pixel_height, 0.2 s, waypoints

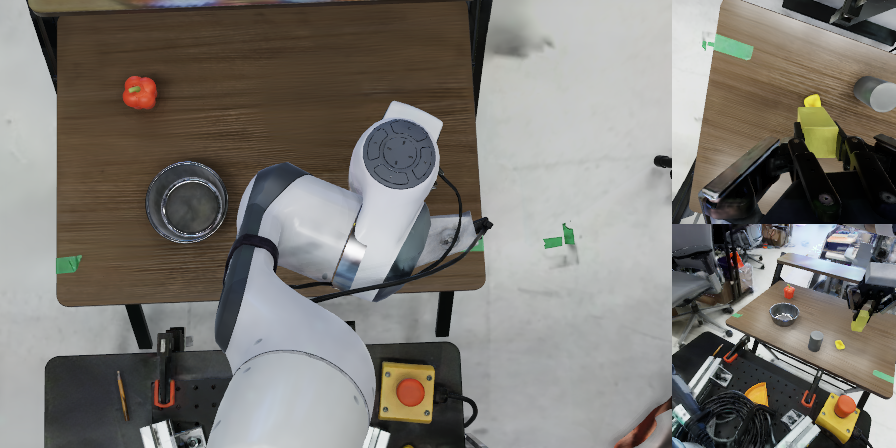R 57 1157 187, -1 100 2, -94 0 -35, 30. Camera 1308, 0 99 14, 100 0 0

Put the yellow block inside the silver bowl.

R347211163498502499470
